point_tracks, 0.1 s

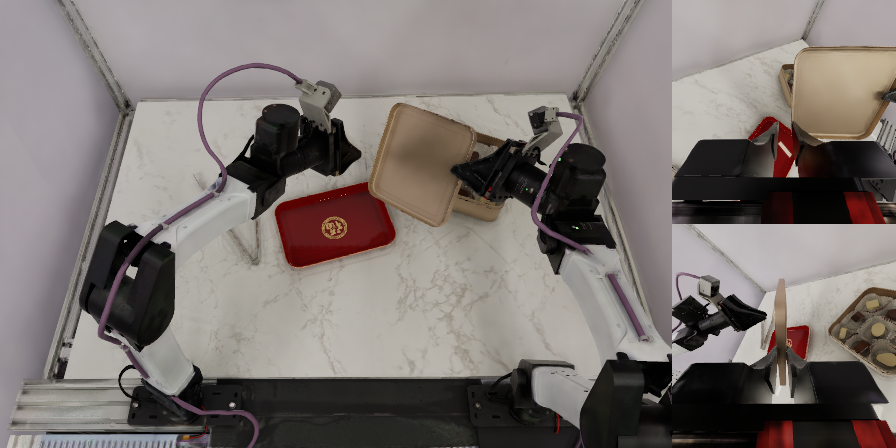R 217 -95 852, -62 -57 55, 69 -6 72, 13. L 26 -138 931, 71 -40 58, 71 39 -59, 22. Camera 955, -3 -50 -86
0: (521.3, 206.8, 0.787)
1: (458.5, 167.9, 0.840)
2: (468.4, 168.3, 0.864)
10: (301.9, 172.1, 0.862)
11: (358.4, 153.3, 0.919)
12: (342.3, 146.4, 0.943)

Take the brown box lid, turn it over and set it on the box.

0: (521.0, 203.9, 0.783)
1: (460.5, 166.5, 0.846)
2: (467.2, 166.3, 0.859)
10: (289.6, 171.5, 0.877)
11: (344.5, 153.8, 0.939)
12: (328.2, 147.7, 0.963)
